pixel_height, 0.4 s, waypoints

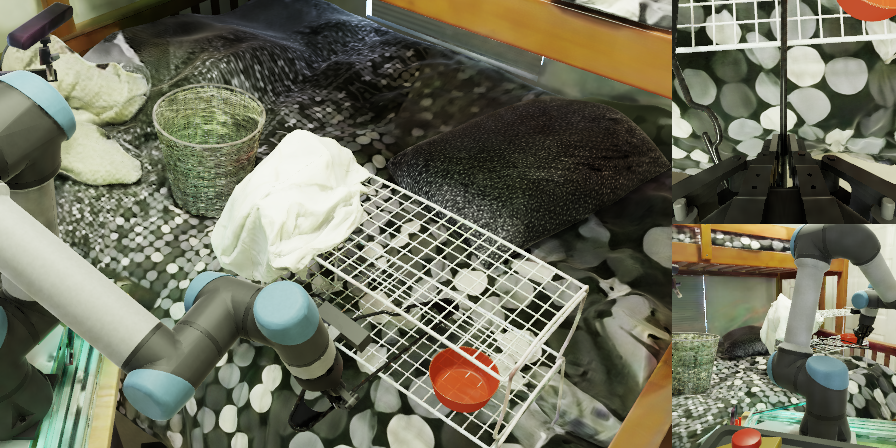R -1 920 627, 23 95 19, 70 -3 -72, 7. Camera 1168, 0 66 75, 100 0 0

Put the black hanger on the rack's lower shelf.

R358379208506499498493
